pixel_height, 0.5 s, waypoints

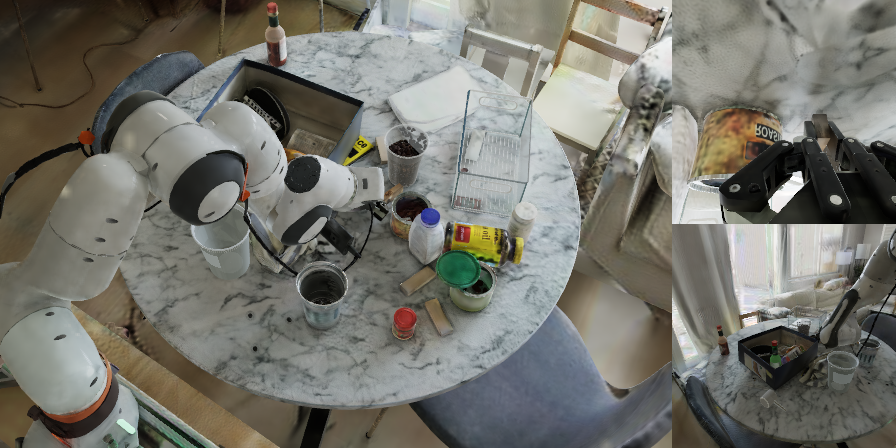R 94 1242 936, 44 80 41, -65 -3 76, 14. Camera 1266, 0 82 58, 100 0 0

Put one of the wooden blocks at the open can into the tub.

R360187131490497509486
